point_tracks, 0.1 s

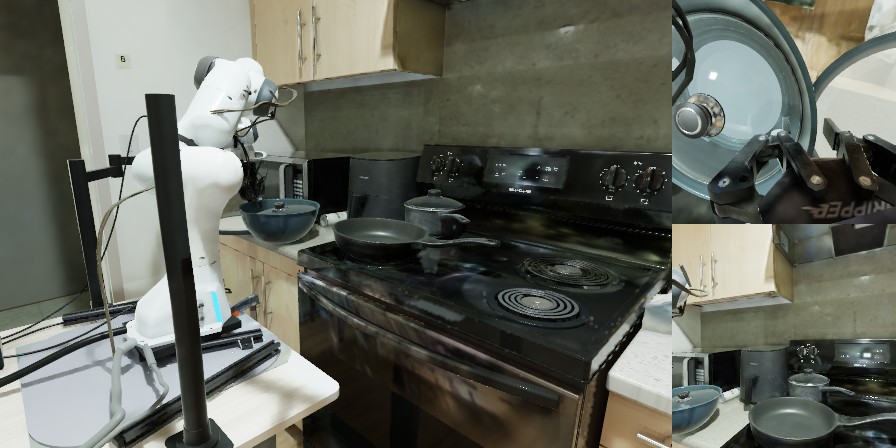R -311 -68 1533, 21 97 7, -77 12 63, 46. Camera 355, 0 -97 -24
0: (248.3, 175.7, 1.524)
1: (260.8, 205.0, 1.512)
2: (250.0, 207.5, 1.554)

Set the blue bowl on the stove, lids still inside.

0: (248.4, 177.4, 1.525)
1: (260.6, 206.9, 1.514)
2: (249.9, 209.2, 1.555)
